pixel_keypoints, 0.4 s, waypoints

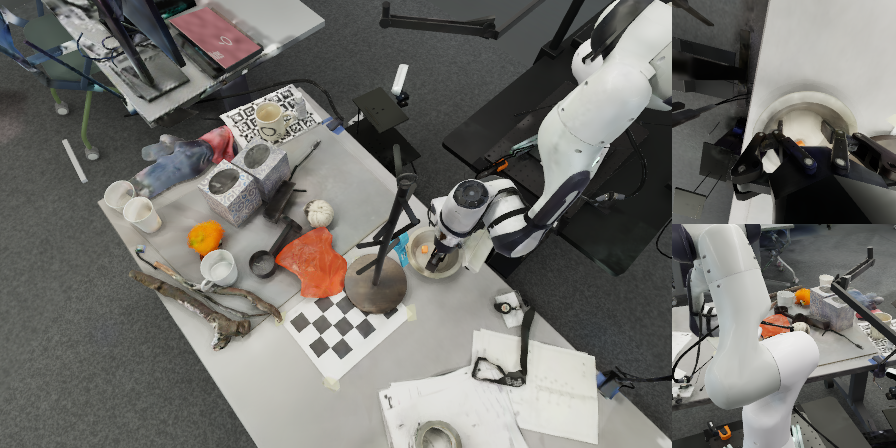R 285 94 1209, 0 46 89, -56 74 -38, 69. Camera 1128, 0 -46 -89

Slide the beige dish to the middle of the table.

R634542474628551475614586477
